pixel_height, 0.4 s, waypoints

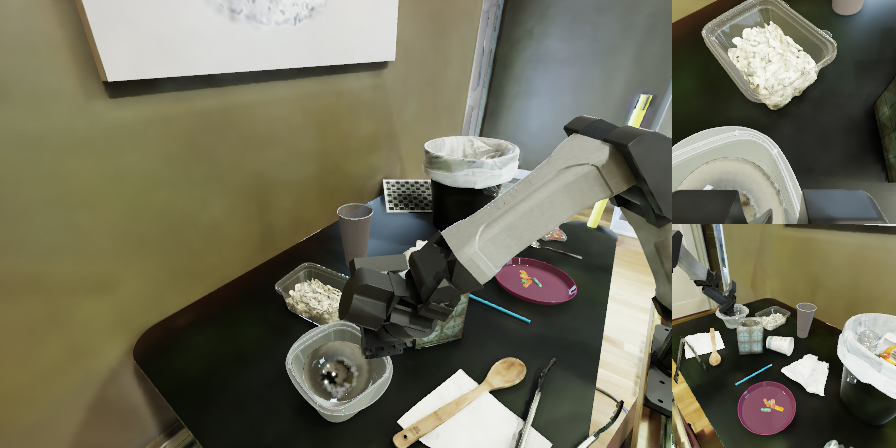R 43 465 405, -32 71 63, 94 14 31, 10. Camera 546, -1 46 89, 100 3 0

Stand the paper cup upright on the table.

R386307180481487483501
